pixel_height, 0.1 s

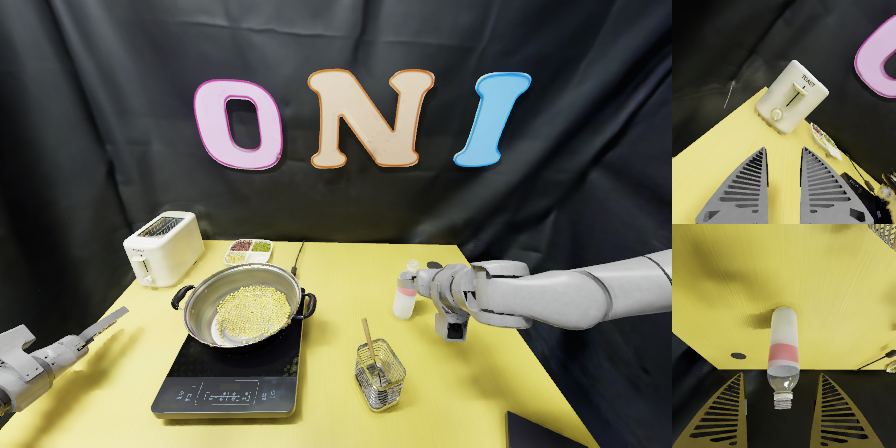R 234 475 526, 0 64 77, -100 0 0, 94. L -548 587 485, 11 25 96, 75 -66 9, 45. Base. Camera 654, 2 50 86, 100 -4 0

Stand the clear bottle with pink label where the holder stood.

R415280163501500500499 L116317067500500500500 B500500500
